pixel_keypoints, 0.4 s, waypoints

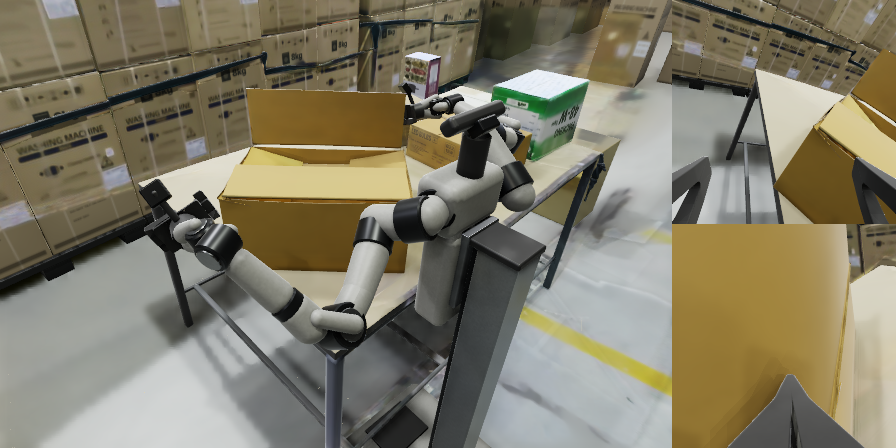R 183 -375 1545, -94 29 -17, -24 -24 94, 0. L -336 -27 922, -43 -37 82, 80 -59 15, 88. Camera 910, 0 -83 -56

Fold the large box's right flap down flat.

R579332474551355473548355473 L352514500366459501322504500
